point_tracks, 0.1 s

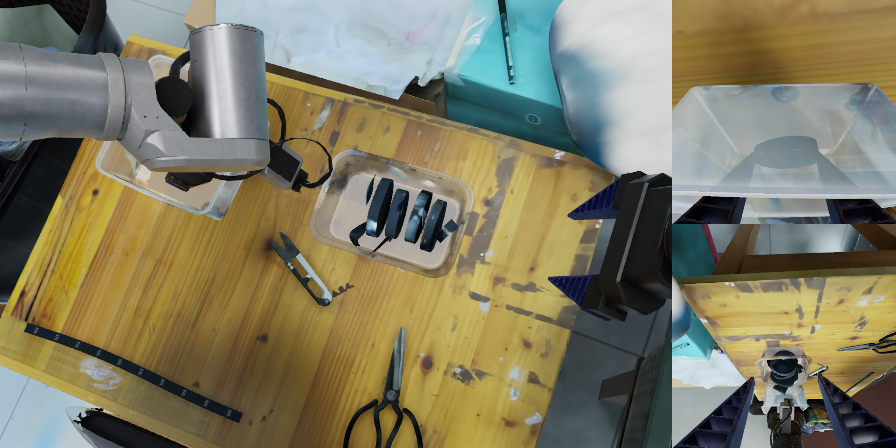R 226 24 724, -31 7 95, -34 92 -18, 65. L -173 -96 920, -25 6 97, -42 89 -16, 62. Camera 857, -18 -25 -95
0: (658.2, 242.5, 0.610)
1: (581.4, 208.2, 0.731)
2: (556.6, 289.6, 0.716)
10: (203.2, 128.7, 0.804)
11: (180.7, 175.5, 0.914)
12: (210.8, 117.5, 0.927)

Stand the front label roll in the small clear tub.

0: (658.4, 242.4, 0.610)
1: (581.6, 208.1, 0.731)
2: (556.7, 289.6, 0.716)
10: (185.6, 107.3, 0.751)
11: (172.6, 144.6, 0.864)
12: (189.0, 113.4, 0.871)
